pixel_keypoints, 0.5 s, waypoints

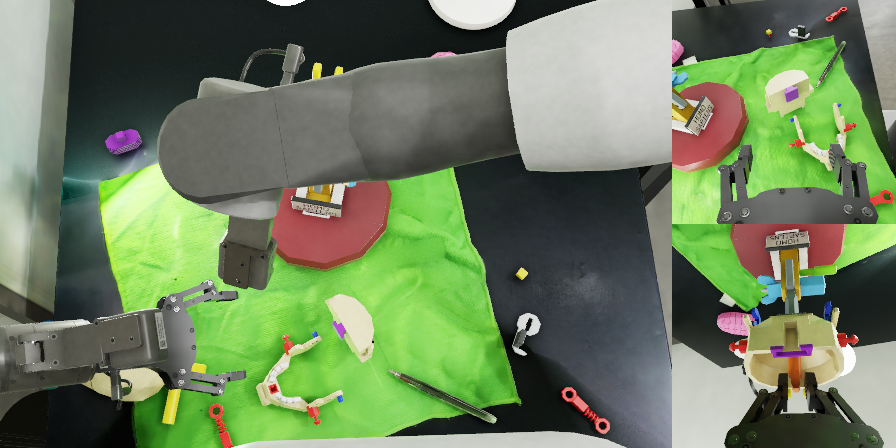R -20 -101 726, 14 -20 97, -96 -26 8, 16. L -106 112 776, 84 -2 53, 12 98 -15, 72. Camera 891, 0 -31 -95

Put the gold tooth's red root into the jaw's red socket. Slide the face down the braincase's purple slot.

R451360444492347454458334453 L276685500399739500391594500
